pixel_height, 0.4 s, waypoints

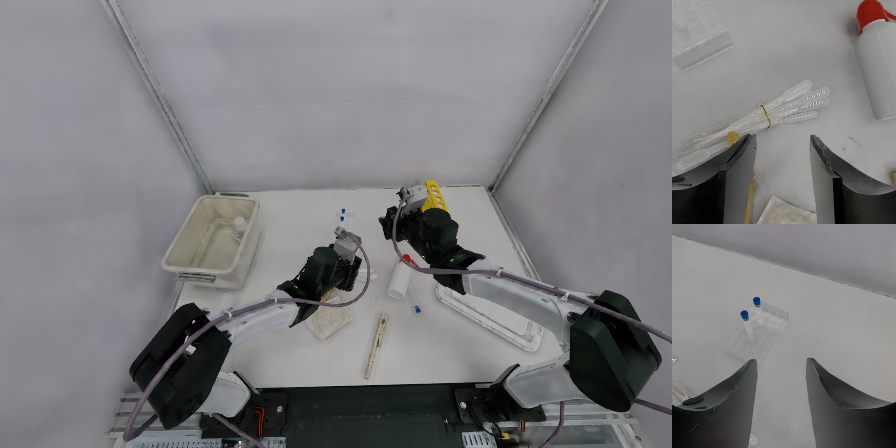R 133 573 493, -41 16 90, 91 0 42, 33. L 30 686 402, 53 43 73, 82 -5 -57, 38. Camera 802, -1 77 63, 100 2 0

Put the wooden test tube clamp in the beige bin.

R388217228500500500501 L374321065464474521501
